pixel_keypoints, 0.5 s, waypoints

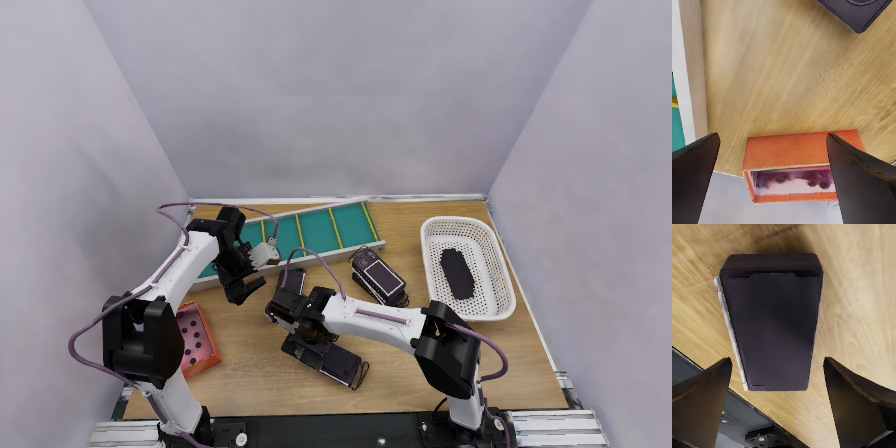R -33 317 790, -12 56 82, 44 -71 55, 75. L -269 172 852, 16 57 81, 45 69 -57, 86. Camera 887, -1 -62 -78

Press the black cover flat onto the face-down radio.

R495673522485705534495677504 L382564500408618500397571500
